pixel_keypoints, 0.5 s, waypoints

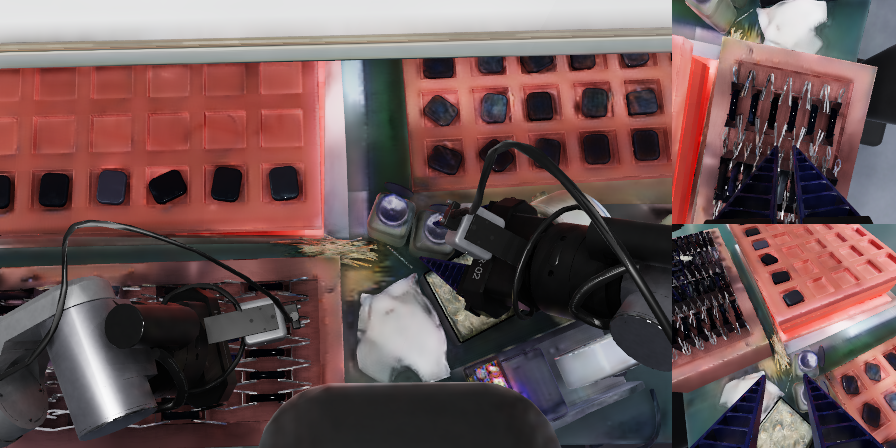R 106 20 939, -69 -14 70, 37 -91 17, 39. L -113 138 970, 35 11 93, 25 95 -20, 16. Camera 1062, 0 -20 -98

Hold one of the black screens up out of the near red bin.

R639579508545614505552540506 L391733517431773514430731516
